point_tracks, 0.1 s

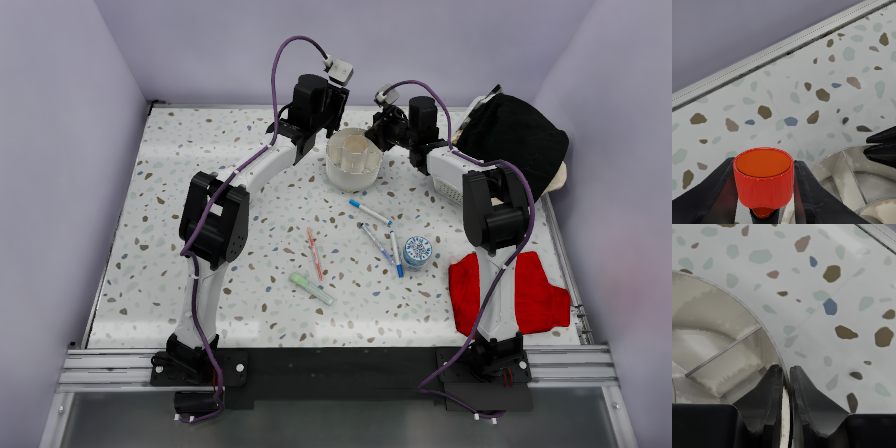R 87 -243 1096, -68 -43 60, 70 -62 35, 6. L 1 -287 1014, 41 -59 69, 88 45 -14, 26. Camera 945, 3 -47 -88
0: (404.4, 146.4, 1.024)
1: (365.8, 134.7, 1.092)
2: (372.3, 129.4, 1.101)
10: (314.4, 127.9, 0.931)
11: (344.7, 110.5, 1.011)
12: (328.3, 102.8, 1.017)

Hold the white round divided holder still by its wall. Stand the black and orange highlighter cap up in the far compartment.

0: (405.0, 146.2, 1.024)
1: (367.7, 133.5, 1.094)
2: (372.9, 129.4, 1.101)
10: (319.2, 123.6, 0.914)
11: (347.8, 101.3, 0.987)
12: (340.5, 97.8, 0.991)
